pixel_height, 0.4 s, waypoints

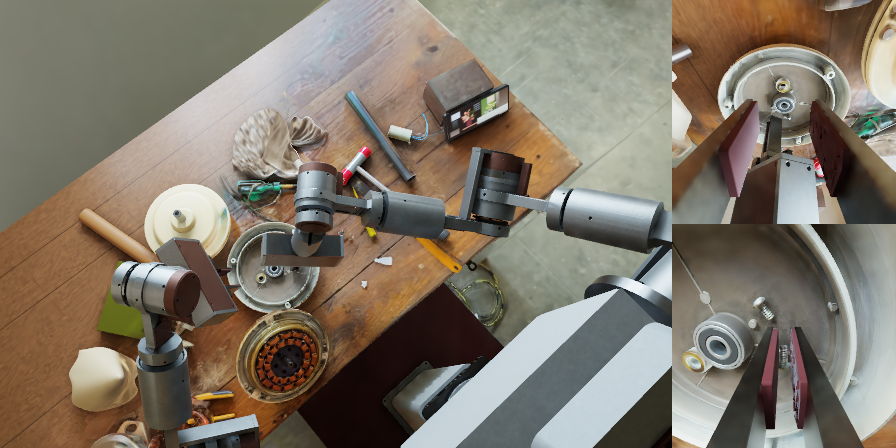R -88 1180 242, -17 98 -4, 98 18 2, 7. L -207 1072 190, 29 94 18, -52 -1 85, 31. Camera 1206, 0 96 27, 100 0 0

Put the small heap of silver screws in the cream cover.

R295265026500499499513 L231282130499501500499
